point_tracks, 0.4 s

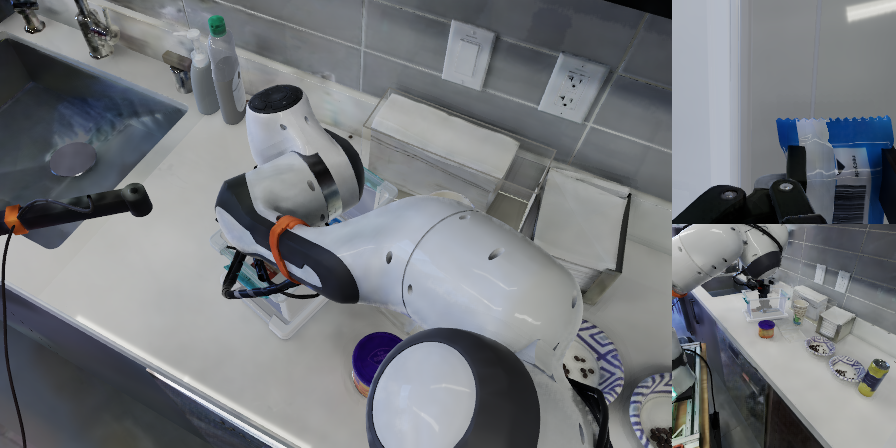R -51 62 943, 7 63 78, -74 -49 46, 36. Camera 851, 0 -56 -83
0: (297.0, 215.2, 0.850)
1: (317.7, 269.4, 0.930)
2: (293.9, 252.1, 0.956)

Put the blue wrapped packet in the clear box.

0: (293.6, 213.8, 0.854)
1: (307.6, 261.9, 0.943)
2: (299.1, 255.5, 0.952)
